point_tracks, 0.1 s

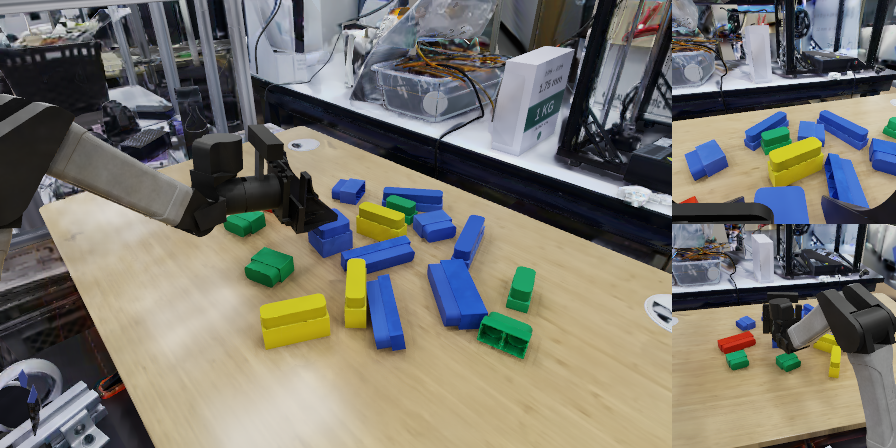R -26 -28 750, 88 -15 45, 46 48 -75, 74. Camera 468, -4 -84 -54
0: (256.2, 217.4, 0.696)
1: (310.5, 196.6, 0.785)
2: (333.6, 220.6, 0.715)

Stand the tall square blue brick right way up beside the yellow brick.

0: (245.5, 202.7, 0.679)
1: (302.5, 178.1, 0.763)
2: (325.3, 203.7, 0.695)
